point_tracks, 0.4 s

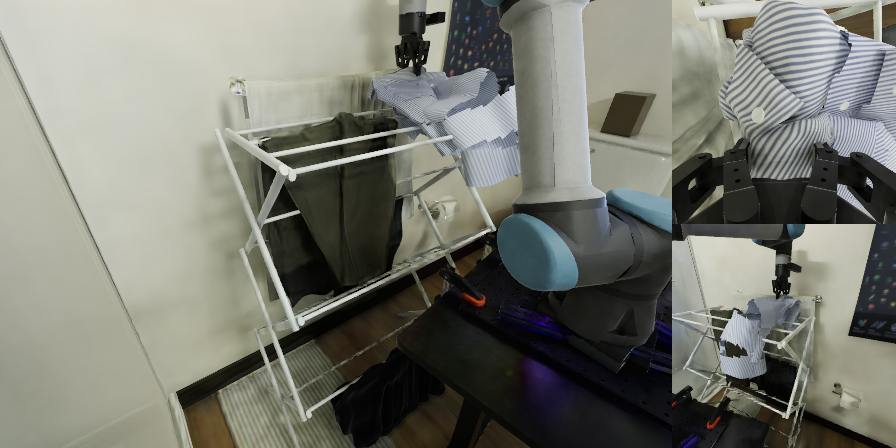R 221 -439 966, 6 90 42, 42 36 -83, 45. Camera 459, -1 -86 -51
0: (411.9, 29.4, 0.915)
1: (403.9, 76.3, 0.993)
2: (417.4, 75.9, 0.939)

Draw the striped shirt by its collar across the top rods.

0: (407.5, 35.1, 0.934)
1: (403.8, 80.7, 0.995)
2: (408.2, 80.7, 0.973)
